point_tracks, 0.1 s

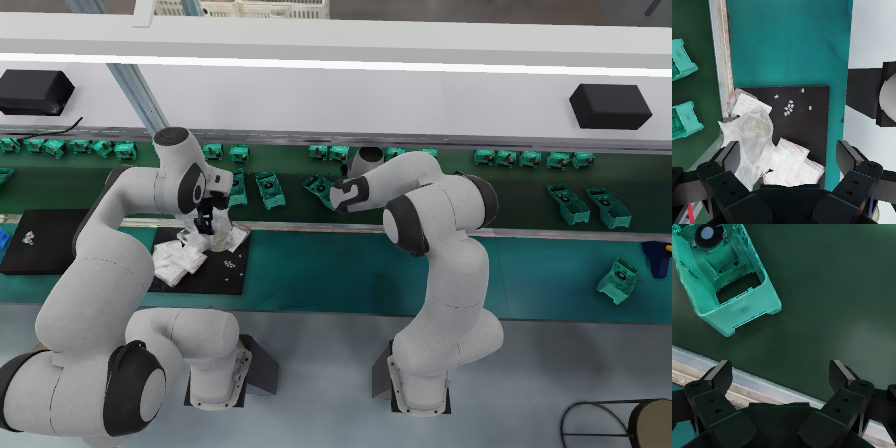R 67 -77 1329, -10 38 92, 95 -25 21, 85. L -344 -16 1017, -2 50 86, -4 86 -50, 85. Camera 1202, 1 -48 -88
0: (359.4, 187.8, 1.218)
1: (340.8, 206.7, 1.318)
2: (367.3, 199.9, 1.339)
10: (201.6, 193.9, 0.914)
11: (210.3, 234.7, 0.991)
12: (218.1, 202.9, 1.044)

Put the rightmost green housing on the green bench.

0: (354.5, 181.0, 1.235)
1: (337.1, 201.9, 1.331)
2: (361.8, 191.8, 1.358)
